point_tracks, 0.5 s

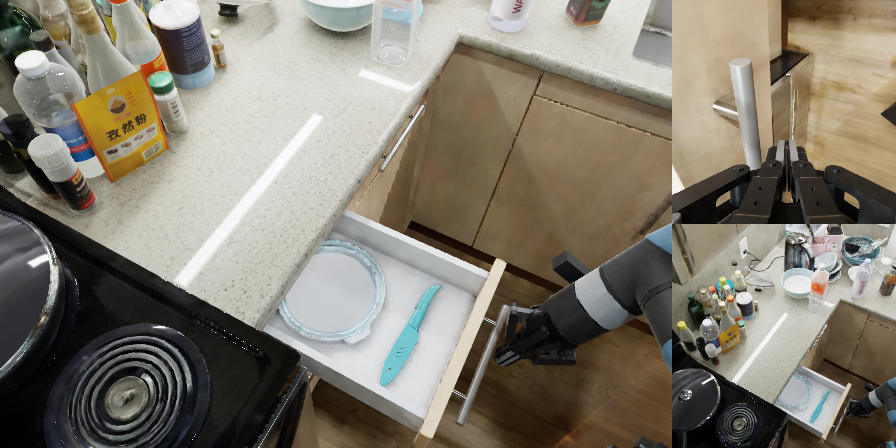R 259 197 763, -54 58 60, 79 61 12, 1. Camera 651, 0 -57 -82
0: (572.5, 316.9, 0.691)
1: (501.7, 350.3, 0.762)
2: (512.2, 358.5, 0.764)

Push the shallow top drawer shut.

0: (544.3, 305.6, 0.702)
1: (476.2, 338.4, 0.773)
2: (485.7, 346.0, 0.776)
